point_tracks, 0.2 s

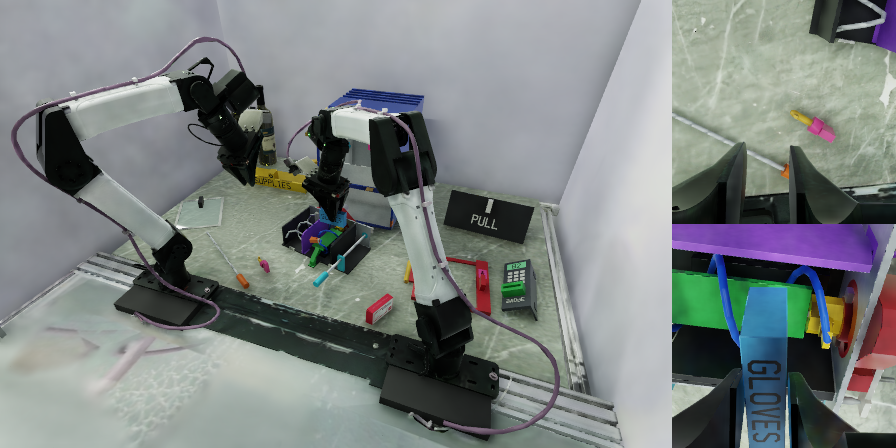R -9 -28 943, -21 77 61, 47 -47 75, 17. L -210 -110 876, 27 46 85, 91 17 -38, 19. Camera 627, 0 -82 -58
0: (342.9, 174.1, 0.870)
1: (329.2, 216.5, 0.929)
2: (335.9, 210.2, 0.957)
10: (222.0, 146.4, 0.775)
11: (255.3, 179.2, 0.869)
12: (242.3, 177.3, 0.884)

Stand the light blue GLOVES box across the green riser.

0: (342.2, 173.4, 0.876)
1: (330.6, 213.2, 0.945)
2: (334.2, 209.5, 0.960)
10: (222.1, 146.4, 0.775)
11: (255.4, 179.2, 0.869)
12: (242.3, 177.3, 0.884)
